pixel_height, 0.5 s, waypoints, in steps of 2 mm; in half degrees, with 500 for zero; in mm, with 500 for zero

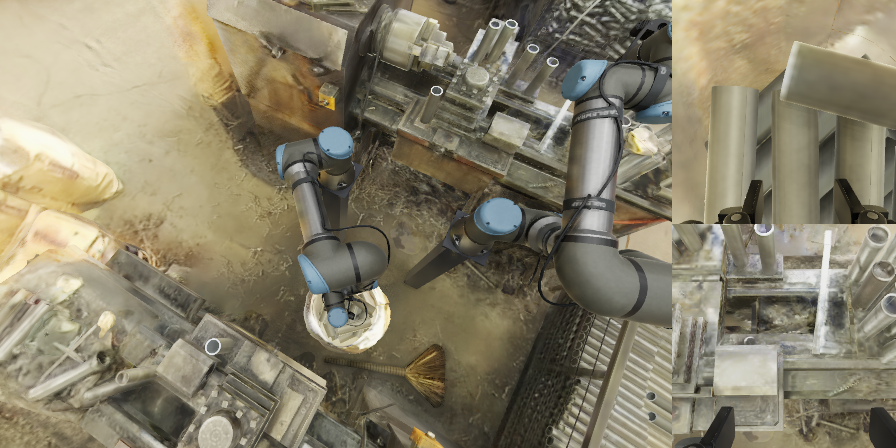R 720 674 645, 23 89 41, 88 -1 -48, 88. L 20 1502 121, 6 98 18, 95 0 -31, 50. Camera 2007, 0 94 34, 100 0 0

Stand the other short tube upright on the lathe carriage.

L341309220500501500501
